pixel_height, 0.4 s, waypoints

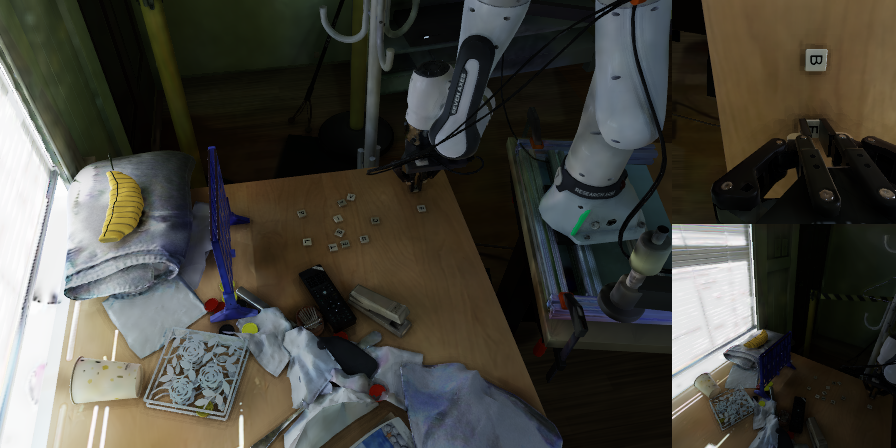R 196 1004 976, 1 100 1, -99 1 -17, 17. Camera 1020, 0 76 65, 100 0 0

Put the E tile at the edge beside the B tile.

R415185020499501500511
